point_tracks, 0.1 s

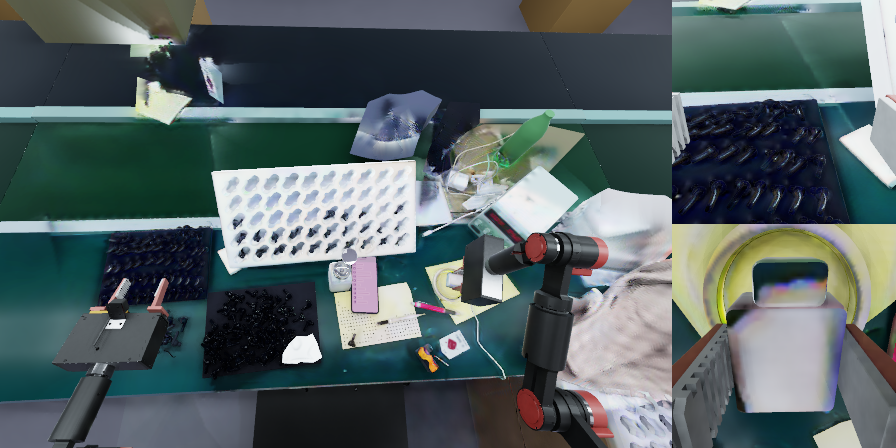R 321 148 724, -5 37 93, -25 89 -37, 36. L -403 130 582, -4 -72 69, 100 1 7, 70. Base. Head 0 54. Camera 784, 5 -37 -93
0: (483.4, 270.7, 0.613)
1: (459.6, 270.2, 0.735)
2: (457.6, 291.0, 0.714)
10: (114.9, 344.1, 0.499)
11: (166.4, 285.7, 0.585)
12: (121.5, 285.9, 0.579)
base: (0.000, 0.000, 0.000)
head: (0.000, 0.948)

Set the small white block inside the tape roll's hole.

0: (482.4, 271.2, 0.616)
1: (458.7, 272.6, 0.735)
2: (457.1, 289.4, 0.718)
10: (114.8, 344.1, 0.499)
11: (166.3, 285.7, 0.585)
12: (121.4, 286.0, 0.578)
base: (0.000, 0.000, 0.001)
head: (0.000, 0.945)
